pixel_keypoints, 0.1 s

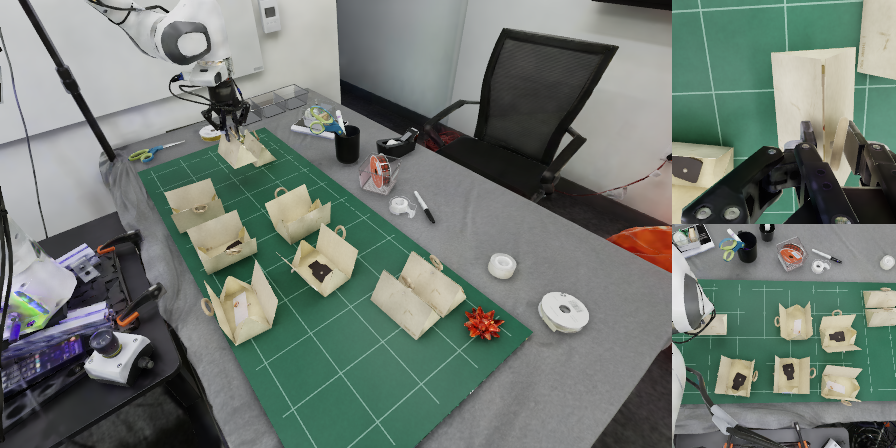R -303 -258 1007, 2 74 67, 85 -37 39, 27. Camera 627, -5 -74 -68

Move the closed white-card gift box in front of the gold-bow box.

R385318572393376572399372561
